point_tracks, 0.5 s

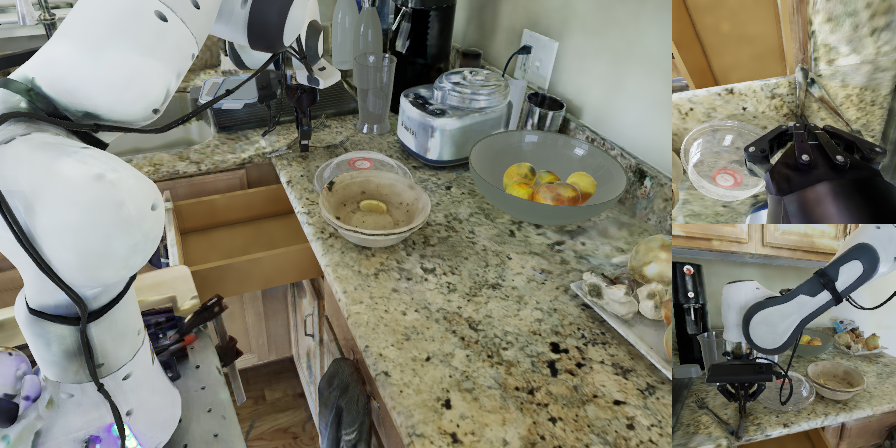R -76 -187 1232, 0 79 61, -15 -60 79, 7. Camera 611, 0 -80 -60
0: (302.1, 98.4, 1.159)
1: (304.7, 148.5, 1.221)
2: (303.5, 143.1, 1.243)

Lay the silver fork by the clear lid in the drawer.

0: (274.3, 90.4, 1.087)
1: (279.5, 143.6, 1.151)
2: (276.8, 139.7, 1.166)
